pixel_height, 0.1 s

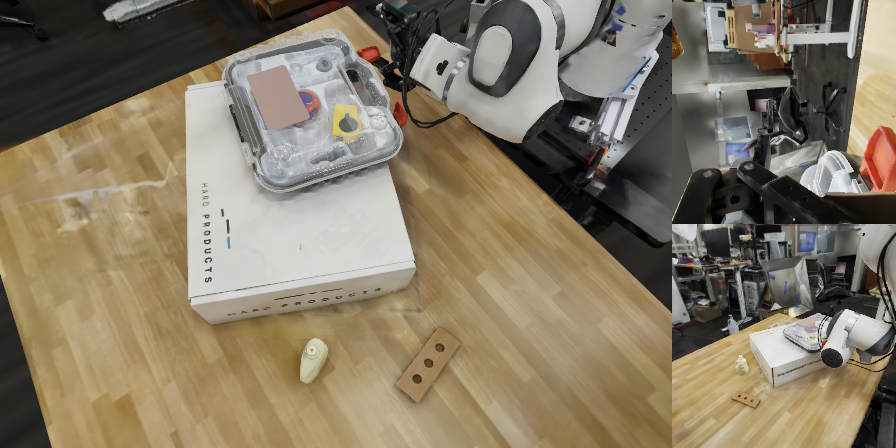R 58 474 620, -63 18 75, 10 98 -15, 85. Camera 650, 0 89 45, 100 0 0

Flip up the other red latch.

R368030184507500461500
